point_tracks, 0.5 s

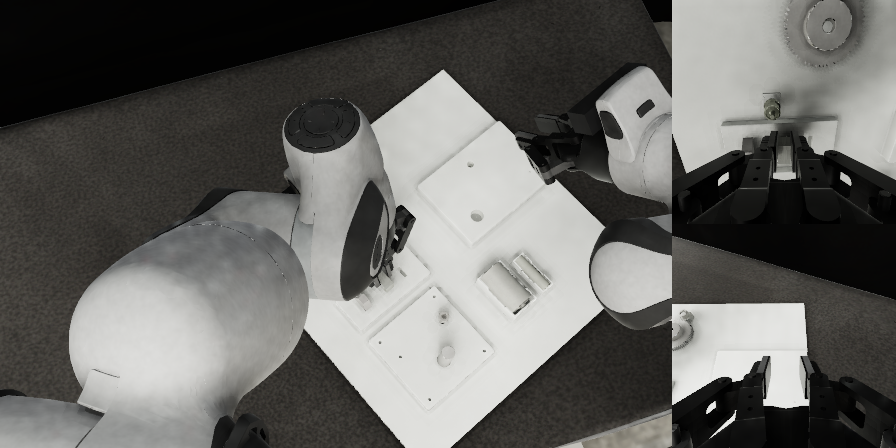R 241 -108 1003, -46 -22 86, 76 -60 25, 27. L 51 57 1040, 19 45 87, 77 -62 15, 12. Camera 1033, 0 -36 -93
0: (614.0, 147.3, 0.899)
1: (525.2, 144.2, 0.997)
2: (553.0, 121.4, 1.008)
10: (360.9, 227.2, 0.935)
11: (387.0, 262.6, 1.042)
12: (367.4, 278.9, 1.038)

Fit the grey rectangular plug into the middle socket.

0: (613.8, 147.3, 0.899)
1: (524.9, 144.2, 0.997)
2: (552.8, 121.3, 1.008)
10: (377.9, 229.2, 0.941)
11: (386.1, 268.2, 1.050)
12: (373.8, 278.1, 1.045)
